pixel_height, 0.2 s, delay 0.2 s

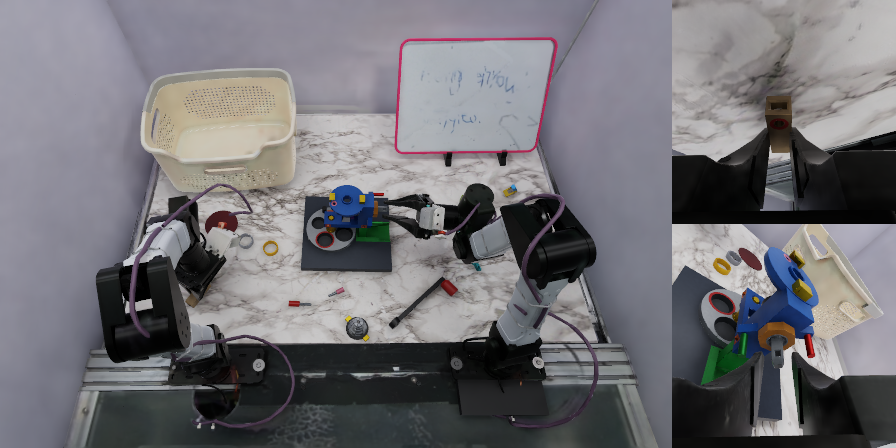R 128 806 494, -100 0 9, 6 -68 73, 29. L -316 907 331, 0 100 -1, 87 -1 -50, 20. Camera 940, 1 87 49, 100 -1 0

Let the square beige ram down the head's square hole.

R389210133500500500501 L196288043502500500480
